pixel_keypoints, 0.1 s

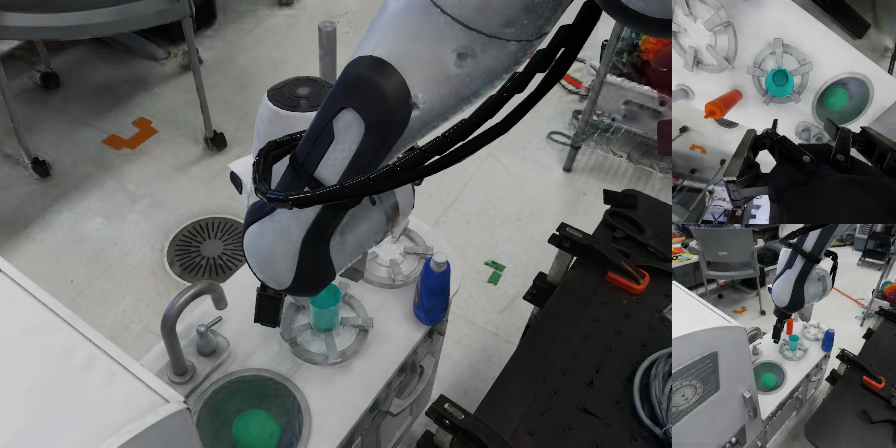R -81 99 866, -14 66 74, -15 72 -68, 81. Camera 814, 0 -68 -74

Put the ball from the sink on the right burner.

R436615479435648480425742482
